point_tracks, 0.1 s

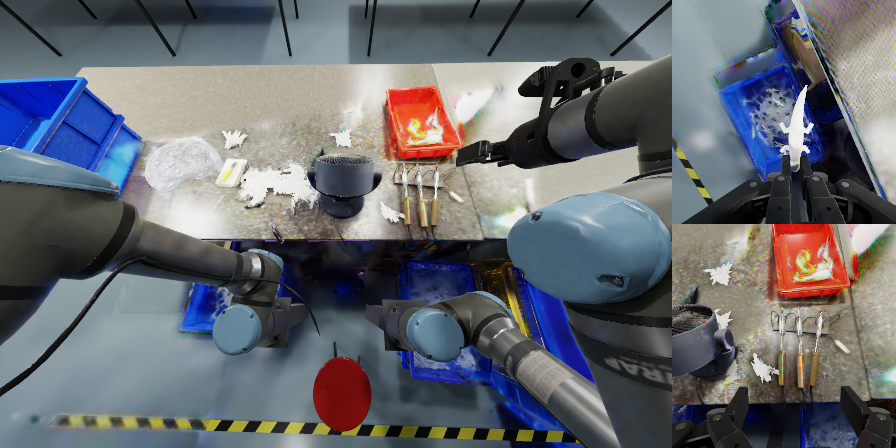R 319 -139 422, 3 -10 99, 100 1 -3, 87. L -769 117 676, 1 37 93, 44 -84 33, 12. Camera 758, -1 -37 -93
0: (531.9, 145.1, 0.303)
1: (453.7, 162.2, 0.424)
2: (502.3, 162.3, 0.421)
10: (79.6, 248.2, 0.565)
11: (125.8, 252.7, 0.681)
12: (118.6, 260.6, 0.671)

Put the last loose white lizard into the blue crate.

10: (40.2, 286.5, 0.521)
11: (95.1, 285.8, 0.636)
12: (90.5, 291.7, 0.629)
